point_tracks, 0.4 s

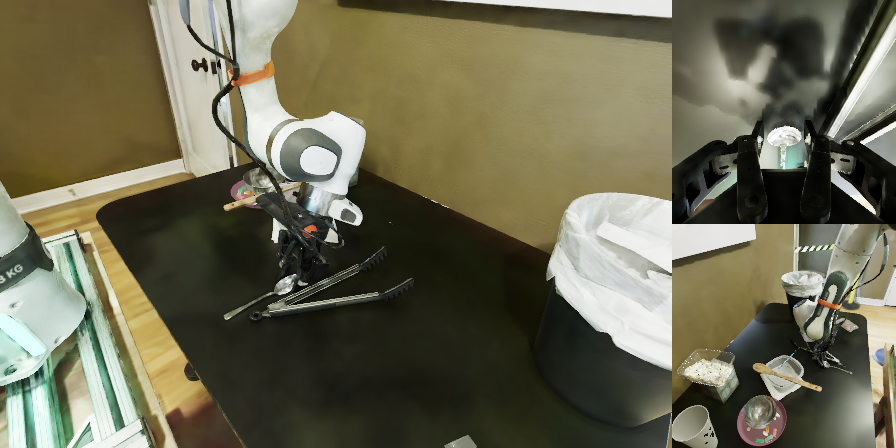R -97 122 685, -35 89 28, 65 45 -61, 46. Camera 500, 6 -83 -56
0: (308.7, 231.5, 0.651)
1: (281.0, 274.0, 0.705)
2: (298.8, 291.6, 0.665)

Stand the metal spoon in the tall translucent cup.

0: (307.9, 232.4, 0.650)
1: (285.0, 279.2, 0.694)
2: (291.7, 286.4, 0.677)
